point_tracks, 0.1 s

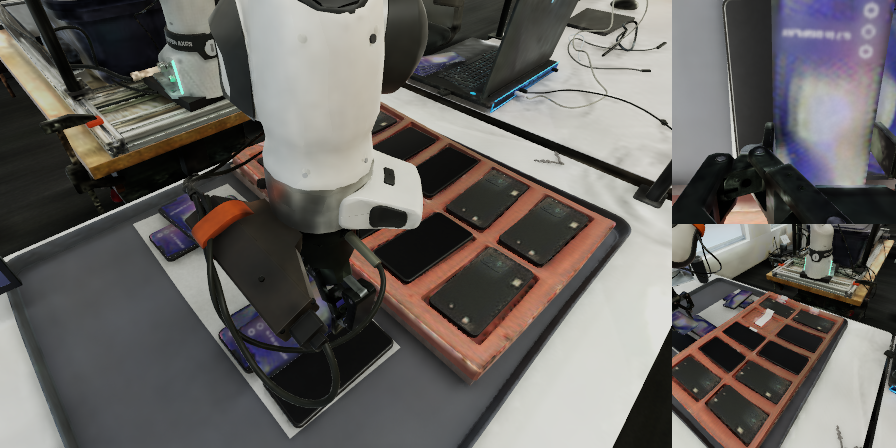R -20 97 459, -3 70 71, -66 -55 52, 69. Camera 466, 2 -72 -69
0: (319.1, 236.9, 0.374)
1: (344.3, 330.4, 0.436)
2: (297.1, 281.7, 0.482)

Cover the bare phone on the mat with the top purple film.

0: (320.3, 270.7, 0.378)
1: (343.5, 358.0, 0.439)
2: (301.4, 313.2, 0.482)
